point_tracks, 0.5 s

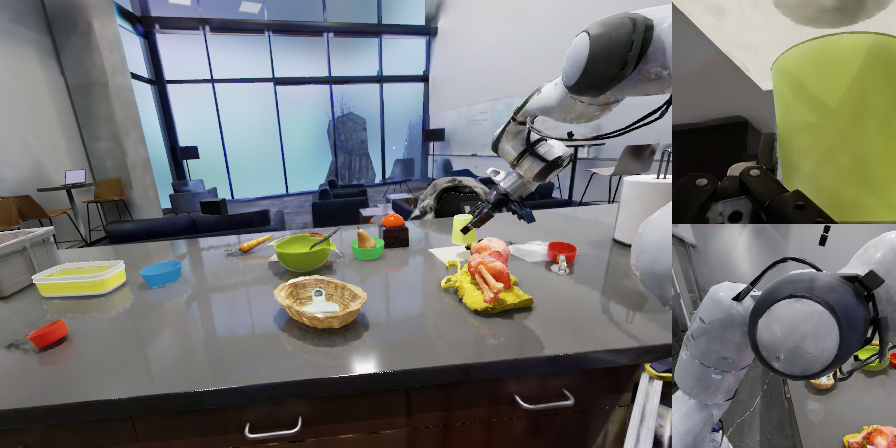R 414 16 944, -63 67 39, -29 25 -92, 67. Camera 387, -7 -96 -26
0: (493.1, 203.5, 0.898)
1: (460.8, 225.6, 0.984)
2: (463.7, 232.7, 0.904)

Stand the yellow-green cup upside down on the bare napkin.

0: (492.0, 218.6, 0.932)
1: (459.2, 238.0, 1.000)
2: (460.8, 242.3, 0.957)
